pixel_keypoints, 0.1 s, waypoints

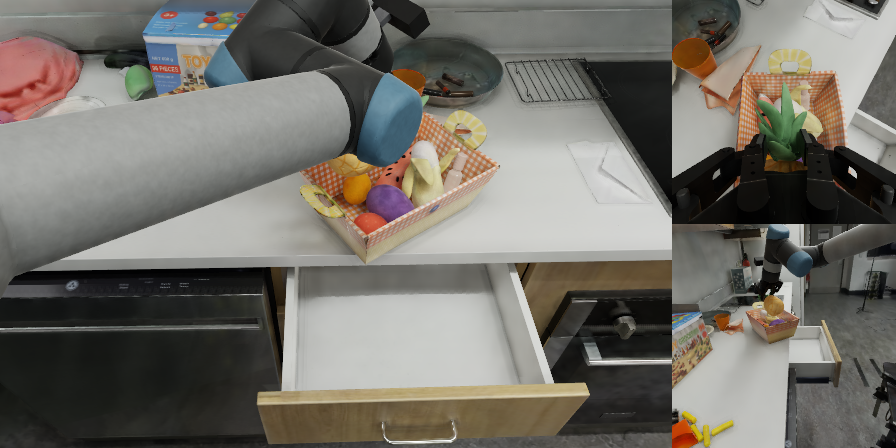R 83 -159 731, 41 37 83, 57 61 -55, 32. Camera 822, 0 -67 -74

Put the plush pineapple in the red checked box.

R527284531552352514560362538
